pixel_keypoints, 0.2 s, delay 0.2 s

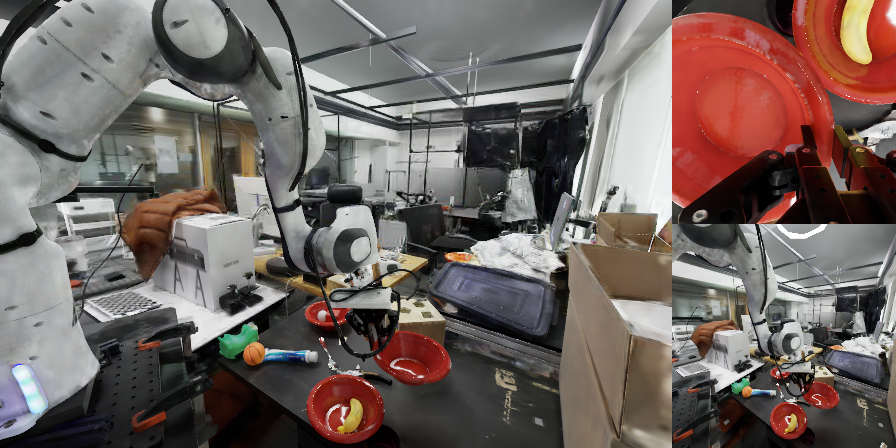R 100 296 659, 18 98 12, -92 12 38, 18. Camera 574, 0 -98 -20

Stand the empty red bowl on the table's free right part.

R572649431583722440574720430
